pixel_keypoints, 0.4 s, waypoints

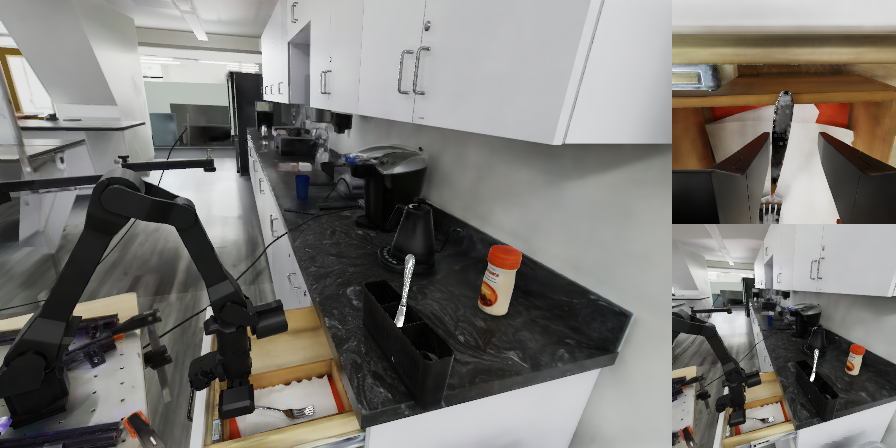R -199 364 684, -2 93 37, -27 -36 89, 32. Camera 507, 4 -93 -36

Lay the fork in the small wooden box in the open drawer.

R397639453403737432403691479
